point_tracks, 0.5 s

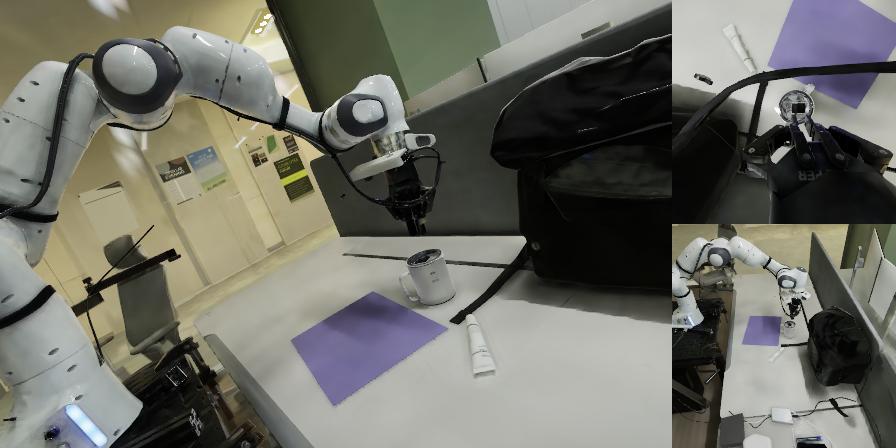R 184 13 807, 29 96 7, -66 14 74, 21. Camera 396, -39 -90 -18
0: (402.6, 178.8, 0.799)
1: (424.6, 228.6, 0.792)
2: (409.7, 231.0, 0.822)

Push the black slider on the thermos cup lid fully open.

0: (393.5, 162.7, 0.803)
1: (426.9, 210.1, 0.772)
2: (388.9, 217.5, 0.850)
